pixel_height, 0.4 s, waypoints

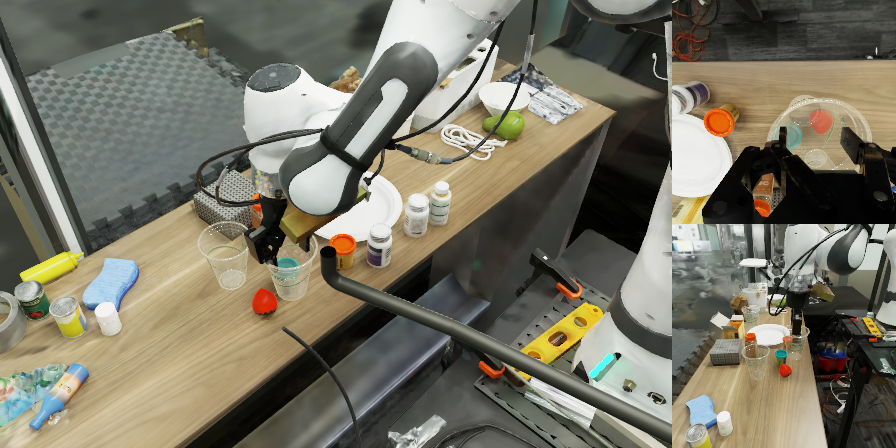R -81 764 697, 0 100 1, -74 1 -67, 57. Camera 912, 0 70 71, 100 0 0

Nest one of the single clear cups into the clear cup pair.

R304202215499498500499
